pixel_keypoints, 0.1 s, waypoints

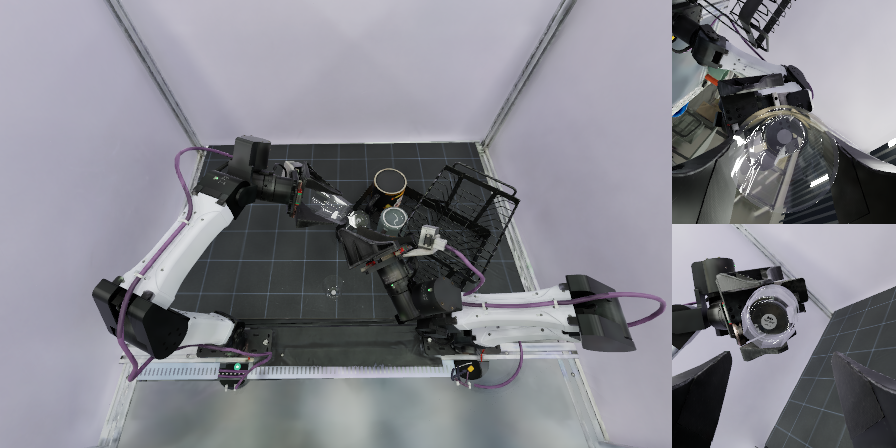R 40 14 590, -42 -89 18, 48 -5 87, 80. L -8 -38 603, 95 14 28, 27 -84 -47, 61. Camera 856, -2 -50 -87

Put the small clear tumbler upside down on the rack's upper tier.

R536569497497492491520489501 L439459504499462520494486488
